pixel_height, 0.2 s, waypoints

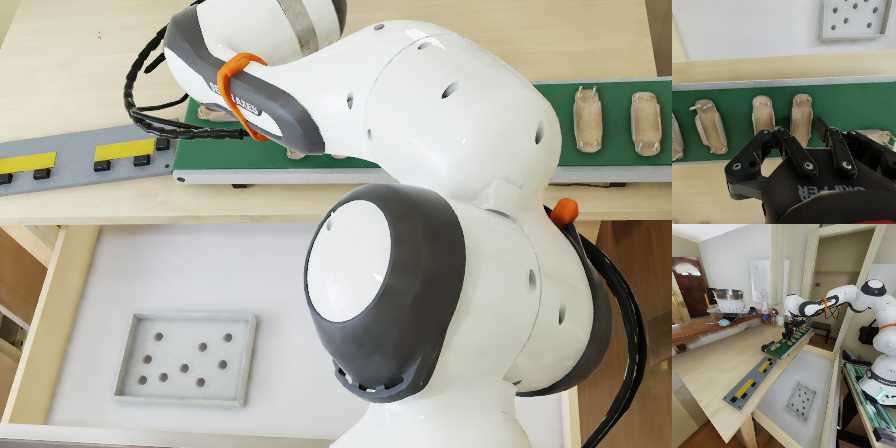R -190 787 624, -2 100 -1, -99 -2 16, 47. Camera 848, -15 85 50, 98 17 0

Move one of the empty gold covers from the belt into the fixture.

R299124059501499498468
